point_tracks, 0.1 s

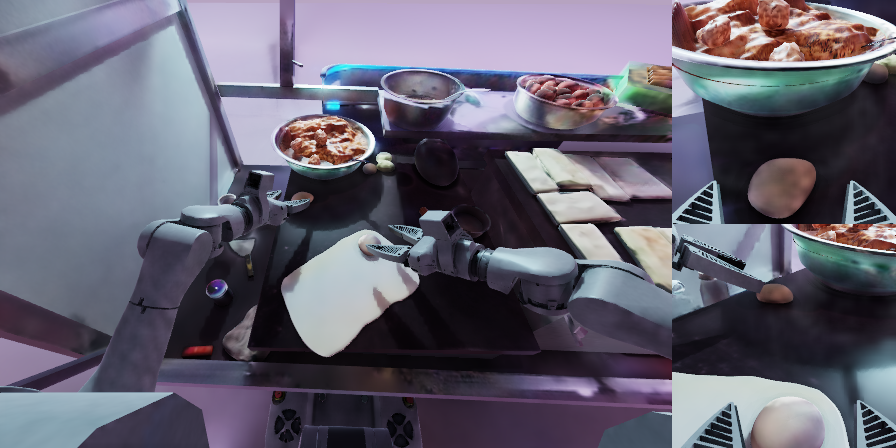R 120 38 639, -58 -14 80, 73 -53 44, 79. L -131 -78 748, 32 -26 91, 93 28 -25, 87. Base. Head 0 50. Camera 580, 0 -64 -77
0: (422.2, 248.4, 0.542)
1: (369.5, 249.5, 0.617)
2: (394.2, 228.2, 0.660)
10: (270.5, 206.3, 0.639)
11: (308.8, 203.1, 0.734)
12: (277.5, 193.9, 0.761)
base: (0.000, 0.000, 0.000)
head: (0.000, 0.878)

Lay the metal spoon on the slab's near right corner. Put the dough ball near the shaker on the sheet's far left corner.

0: (425.2, 240.5, 0.559)
1: (373.7, 243.0, 0.634)
2: (397.6, 221.3, 0.676)
10: (270.5, 206.4, 0.639)
11: (308.9, 203.1, 0.734)
12: (277.4, 193.9, 0.761)
